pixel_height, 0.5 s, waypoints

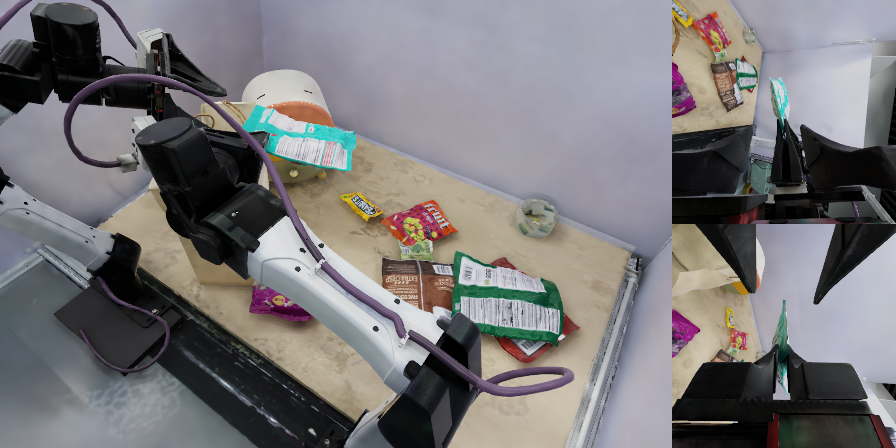R -111 379 511, 3 15 99, 25 -96 14, 11. L -179 364 564, 92 28 28, 30 -95 -5, 73. Camera 819, 0 73 68, 100 0 0

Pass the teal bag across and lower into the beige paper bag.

R246134446502496501495 L215107463496501494499
